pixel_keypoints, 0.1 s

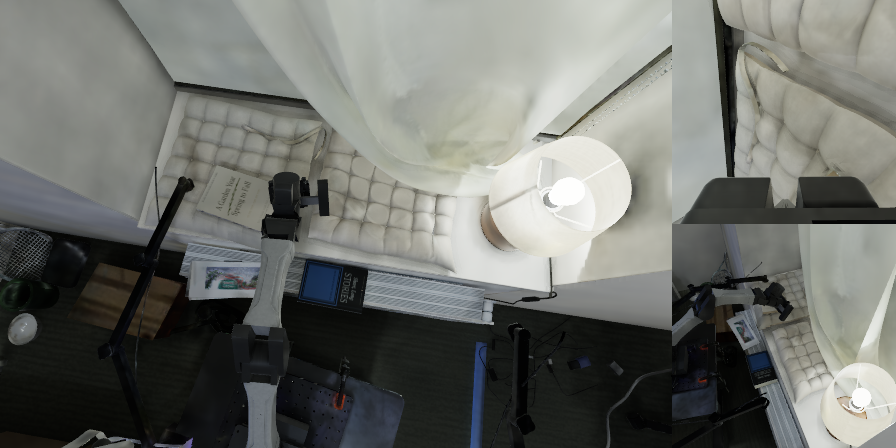R -165 -118 970, -5 -56 83, 3 83 56, 0. Camera 1046, 0 -24 -97

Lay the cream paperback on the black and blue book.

R435462519439425518440435518
